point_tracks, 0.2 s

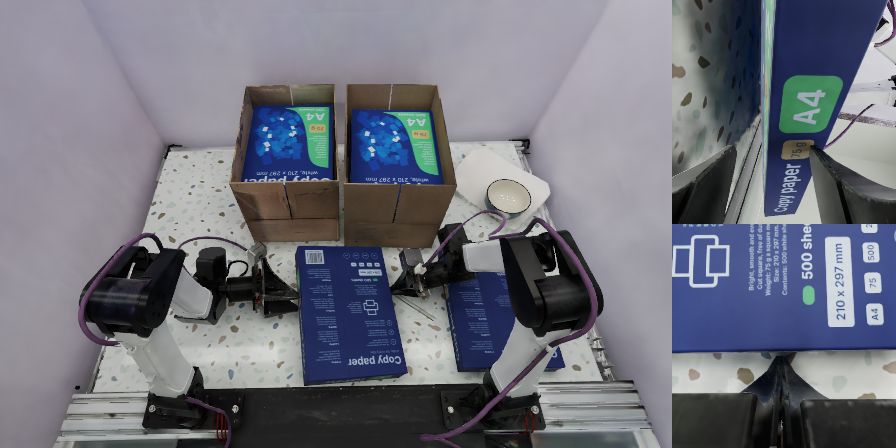R 128 163 881, -93 27 23, -11 -85 52, 0. L -97 172 830, 98 -3 21, 15 -62 -77, 60. Camera 851, -2 -54 -84
0: (438.8, 279.9, 0.852)
1: (389.8, 295.3, 0.875)
2: (388.2, 287.5, 0.886)
10: (238.8, 303.7, 0.805)
11: (294.5, 291.2, 0.800)
12: (292.4, 307.4, 0.861)

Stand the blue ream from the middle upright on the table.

0: (432.3, 284.3, 0.847)
1: (383.1, 301.1, 0.855)
2: (381.0, 293.2, 0.866)
10: (254.9, 298.0, 0.805)
11: (309.6, 282.5, 0.796)
12: (308.0, 298.9, 0.861)
